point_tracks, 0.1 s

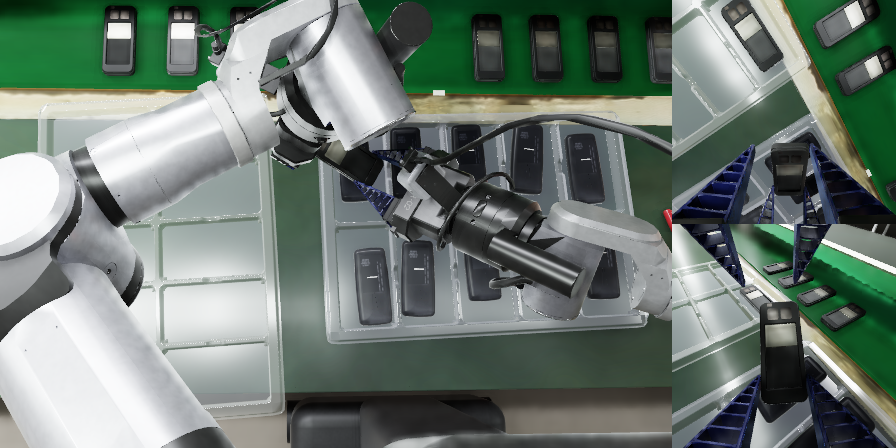R 45 -74 816, -77 -41 49, 52 -85 12, 47. L -44 -121 761, -22 0 98, 48 -87 11, 57. Camera 862, 6 -19 -98
0: (445.3, 203.7, 0.757)
1: (356.4, 189.9, 0.812)
2: (381.6, 148.8, 0.820)
10: (320.2, 110.9, 0.644)
11: (316.2, 102.8, 0.766)
12: (286.9, 154.5, 0.757)

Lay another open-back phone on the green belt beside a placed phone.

0: (459.9, 193.3, 0.756)
1: (375.9, 170.0, 0.816)
2: (401.2, 139.4, 0.825)
10: (300.2, 101.9, 0.654)
11: (292.1, 95.5, 0.774)
12: (267.0, 148.0, 0.764)
